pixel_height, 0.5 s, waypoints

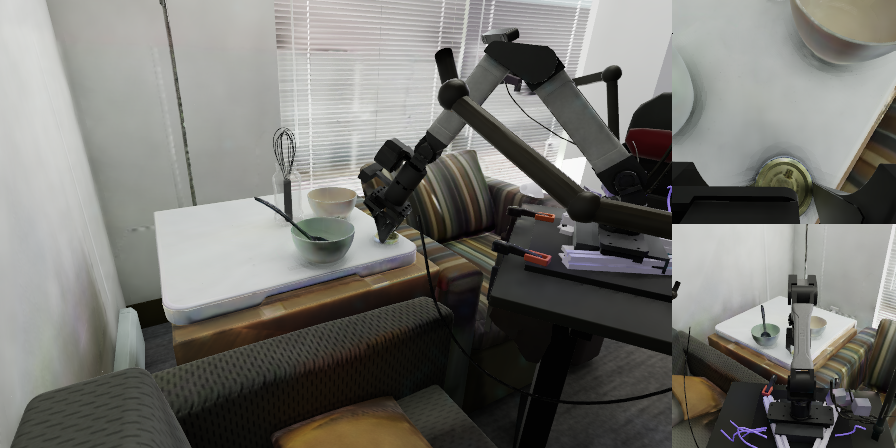R 134 391 882, -46 85 25, 47 -1 88, 62. Camera 407, 0 38 93, 100 1 0

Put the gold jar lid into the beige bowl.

R379198108508502513479
